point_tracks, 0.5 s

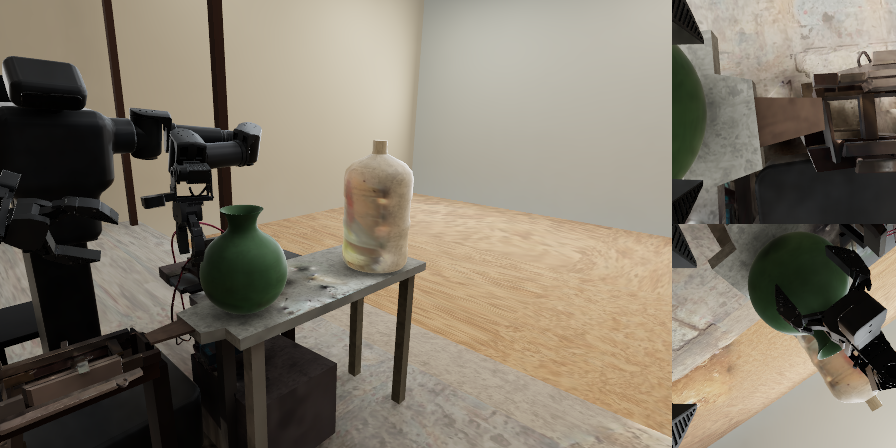R -450 33 797, 74 22 64, 59 -68 -44, 108. L -396 109 1060, 1 98 19, -61 -14 78, 108. Camera 571, 2 -96 -27
0: (47.2, 227.1, 0.720)
1: (107.7, 259.6, 0.825)
2: (128.7, 218.7, 0.768)
10: (188.0, 220.7, 1.037)
11: (184.6, 258.8, 1.109)
12: (199.4, 269.2, 1.010)

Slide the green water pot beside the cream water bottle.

0: (47.2, 227.2, 0.720)
1: (107.8, 259.6, 0.825)
2: (128.7, 218.8, 0.769)
10: (187.7, 236.3, 1.046)
11: (187.3, 270.4, 1.129)
12: (200.8, 284.7, 1.029)
